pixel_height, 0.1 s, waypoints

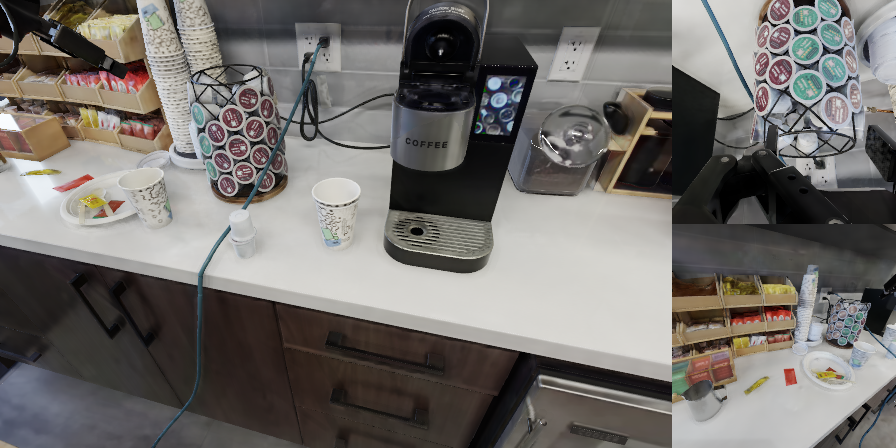R -371 148 621, 51 70 50, -71 1 71, 67. Camera 473, -2 62 79, 100 3 0

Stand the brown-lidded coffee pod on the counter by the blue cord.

R127070316508512489501
